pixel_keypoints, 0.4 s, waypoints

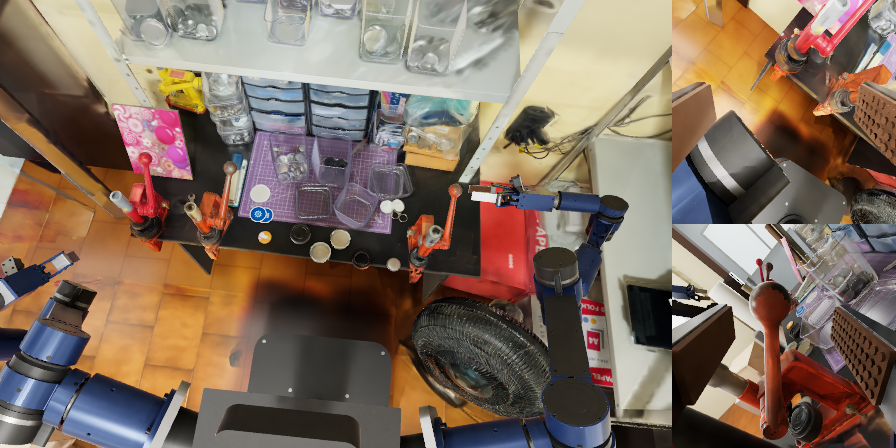R 346 -80 1112, -98 -11 14, 17 -32 93, 57. L -564 87 903, 1 -21 98, 84 -53 -12, 75. Camera 1217, 2 -37 -93

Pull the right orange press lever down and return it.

R677457501629457501626446495 L185595500
